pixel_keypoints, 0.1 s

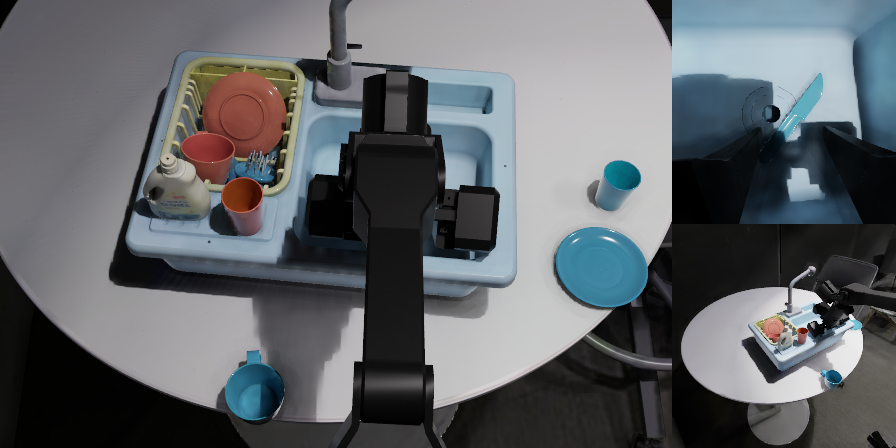R 76 0 857, 16 13 98, 98 8 -18, 56. Camera 799, -1 -50 -86

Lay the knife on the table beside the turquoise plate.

R566477499544501499610508498
